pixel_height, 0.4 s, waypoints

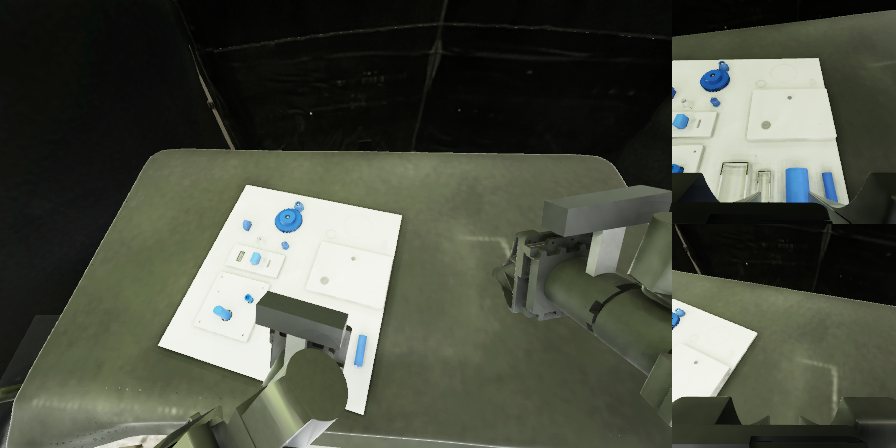R 222 384 141, -11 62 78, 99 -1 15, 30. L -52 462 67, 21 63 75, 96 1 -28, 48. Camera 543, -5 86 52, 100 5 0

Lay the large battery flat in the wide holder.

R510274159500500500499 L331344059504499497499
